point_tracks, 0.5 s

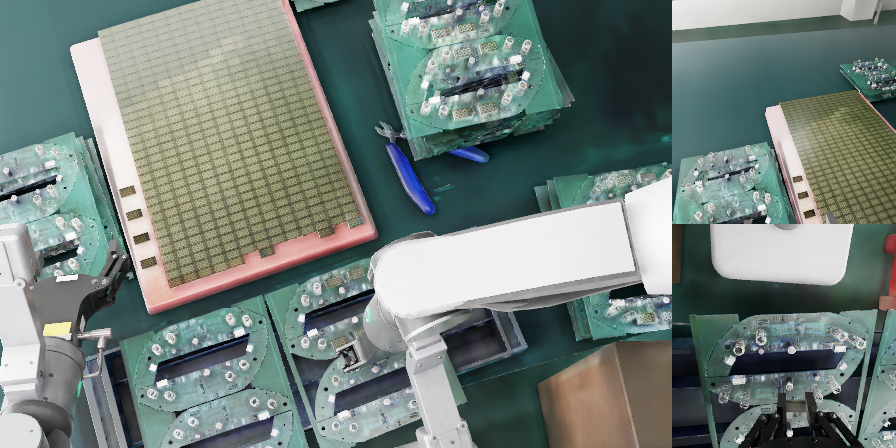R 36 147 918, -13 35 93, -93 28 -24, 17. L -265 35 852, -9 -59 80, 99 -11 3, 70. Camera 992, 0 -31 -95
0: (390.6, 332.8, 0.806)
1: (384.5, 352.7, 0.922)
2: (353.7, 363.4, 0.913)
10: (54.6, 341.4, 0.756)
11: (119.6, 253.3, 0.854)
12: (30.5, 263.5, 0.851)

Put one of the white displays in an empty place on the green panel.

0: (388.6, 336.6, 0.814)
1: (381.8, 356.6, 0.930)
2: (353.6, 366.4, 0.921)
